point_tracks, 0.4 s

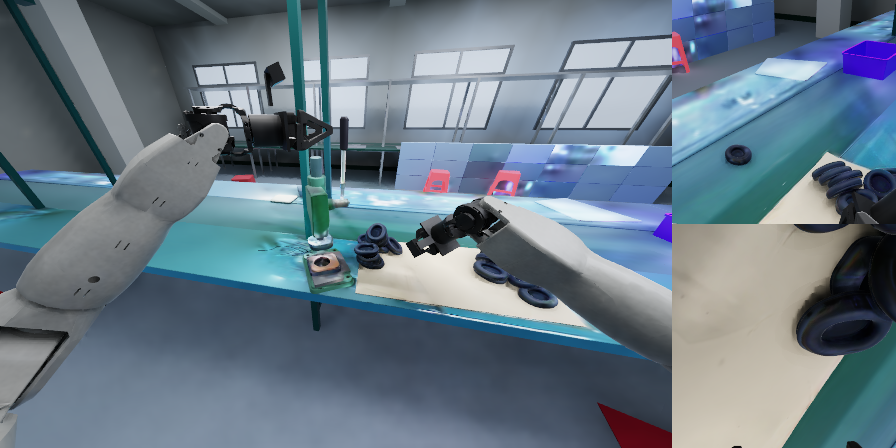R 271 64 591, -14 40 90, -45 -84 30, 35. L -30 -203 408, 91 -20 37, 42 44 -79, 58. Base. Camera 506, 0 -88 -48
0: (448.1, 230.2, 0.483)
1: (427.4, 252.2, 0.583)
2: (417.1, 236.8, 0.600)
10: (264.2, 131.6, 0.364)
11: (329.2, 131.2, 0.377)
12: (316.1, 129.6, 0.439)
base: (0.000, 0.000, 0.000)

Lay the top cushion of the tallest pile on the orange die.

0: (448.1, 230.1, 0.483)
1: (427.4, 252.2, 0.583)
2: (417.1, 236.8, 0.600)
10: (264.3, 131.6, 0.364)
11: (329.2, 131.2, 0.377)
12: (316.3, 129.5, 0.439)
base: (0.019, -0.003, 0.026)
